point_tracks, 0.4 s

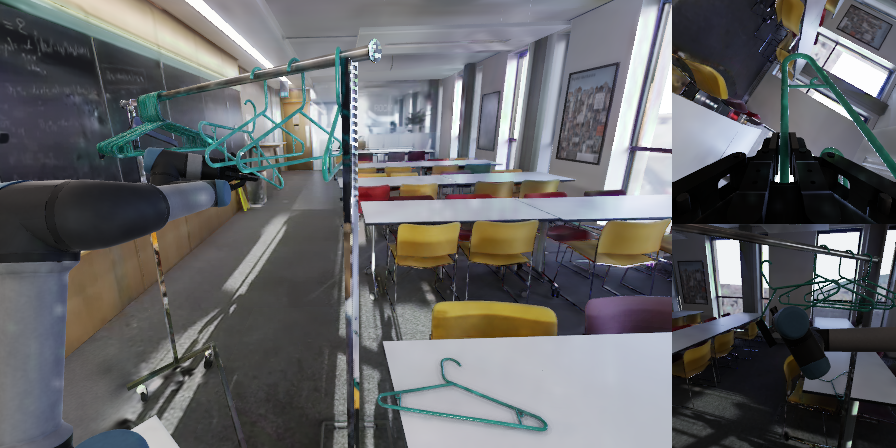R -264 -155 1050, 91 9 40, -2 -96 26, 9. Camera 723, -3 -96 -28
0: (213.8, 169.7, 1.001)
1: (253.4, 179.7, 1.046)
2: (253.8, 171.4, 1.053)

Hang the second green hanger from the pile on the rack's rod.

0: (212.6, 168.1, 1.043)
1: (251.0, 173.3, 1.092)
2: (251.1, 167.0, 1.090)
